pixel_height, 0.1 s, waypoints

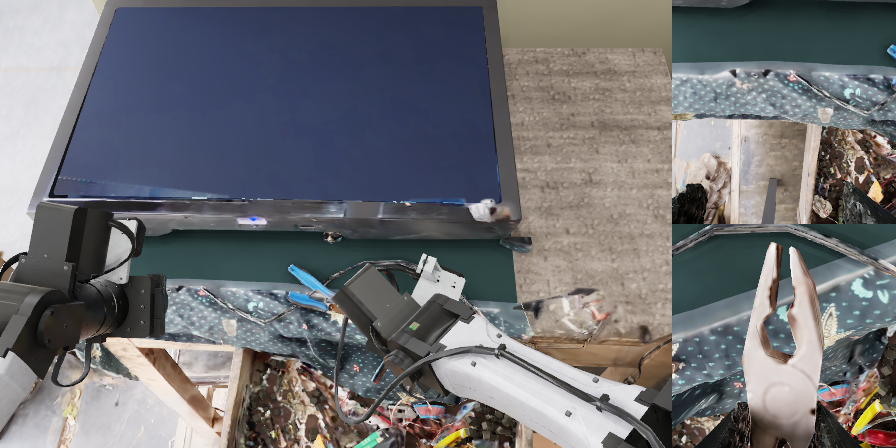R 63 801 306, 9 89 45, 91 11 -39, 32. L -275 678 305, 2 89 46, 100 0 -4, 67. Camera 873, -4 86 51, 100 5 0

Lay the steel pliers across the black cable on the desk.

R462291072497572525468 L134301196501500501501
